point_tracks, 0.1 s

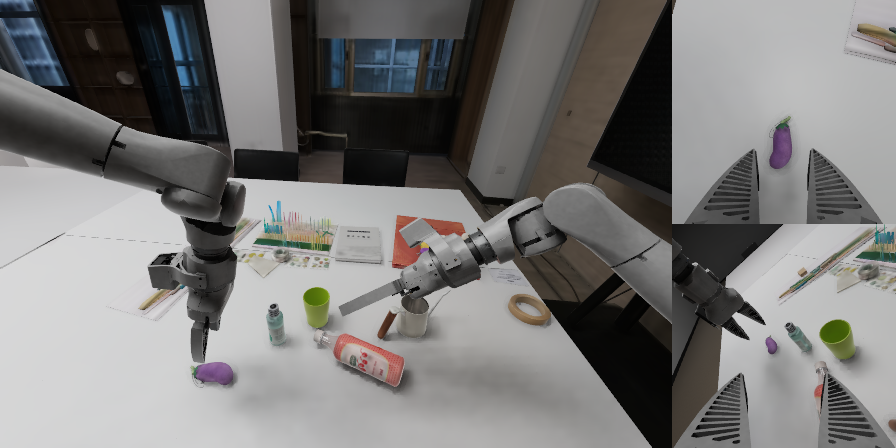R 42 163 552, -82 48 32, 41 10 90, 101. L -270 245 569, -24 84 48, 0 -50 87, 67. Base. Camera 618, 1 -87 -50
0: (409.7, 279.8, 0.514)
1: (345.1, 309.5, 0.498)
2: (365.7, 299.6, 0.607)
10: (208.5, 300.1, 0.512)
11: (215.4, 323.7, 0.607)
12: (198.3, 359.9, 0.532)
base: (0.000, 0.000, 0.000)

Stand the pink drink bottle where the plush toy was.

0: (401.3, 281.8, 0.511)
1: (341.4, 322.0, 0.501)
2: (365.5, 304.6, 0.609)
10: (208.4, 300.1, 0.512)
11: (215.4, 323.5, 0.608)
12: (198.2, 359.9, 0.531)
base: (0.000, 0.000, -0.001)
